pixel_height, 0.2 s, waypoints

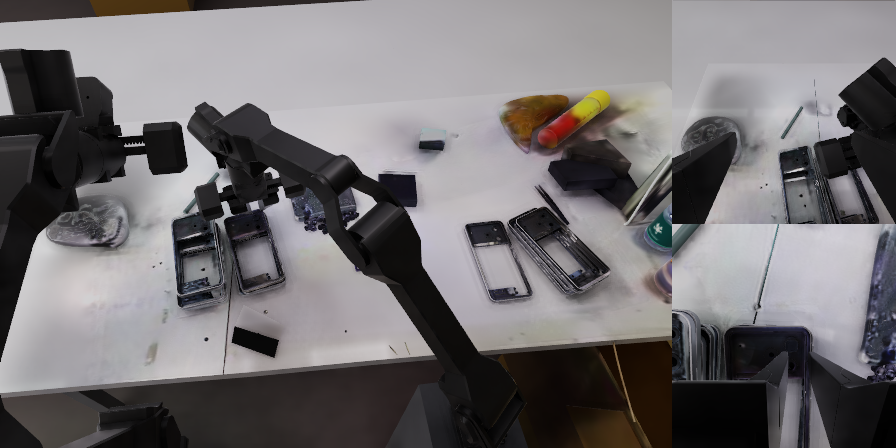R -157 648 509, -7 97 22, 94 0 33, 15. L -289 417 431, -9 63 77, 99 1 12, 86. Camera 709, 0 81 59, 100 0 0

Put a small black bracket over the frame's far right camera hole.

R260213087500500500501 L127149293500500500500
